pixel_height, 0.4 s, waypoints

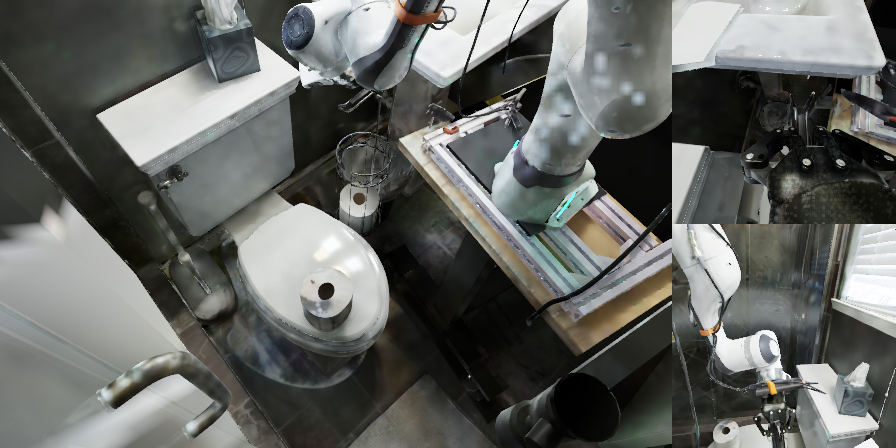R 87 677 800, 44 76 49, 73 2 -69, 26. Camera 1161, 0 85 53, 100 0 0

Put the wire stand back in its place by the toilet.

R380142312498500500474
